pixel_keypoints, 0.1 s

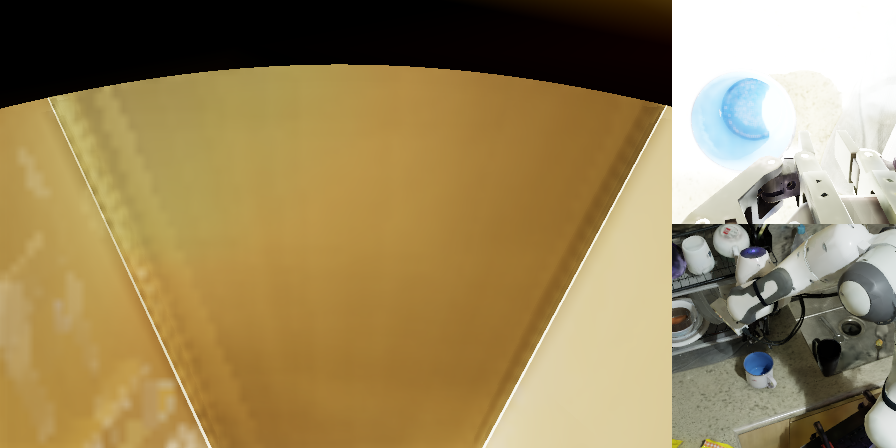R -107 503 1304, 4 84 54, -97 15 -17, 23. Camera 1510, 0 -77 -64

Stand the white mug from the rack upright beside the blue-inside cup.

R466677530471722518454722516
